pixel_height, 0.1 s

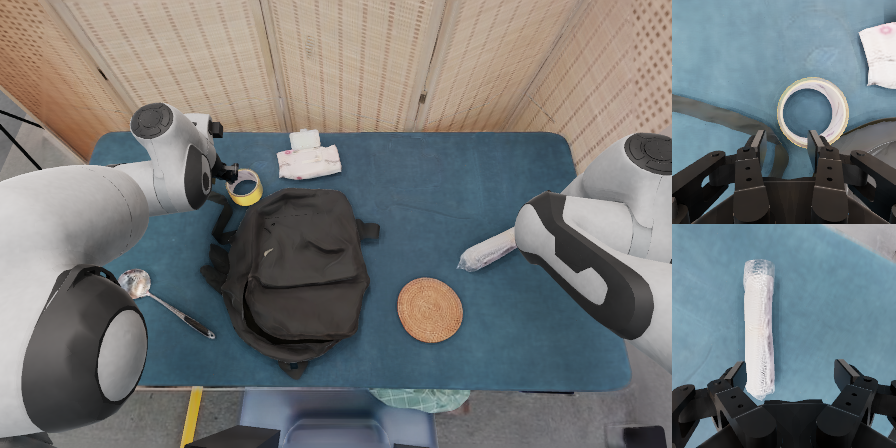R 422 689 275, 13 99 6, 46 -1 -89, 79. L -296 771 470, 1 97 25, 100 -1 -2, 38. Camera 888, -1 91 41, 100 1 0

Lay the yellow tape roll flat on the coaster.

R547238199500500500501 L219179116500500501500
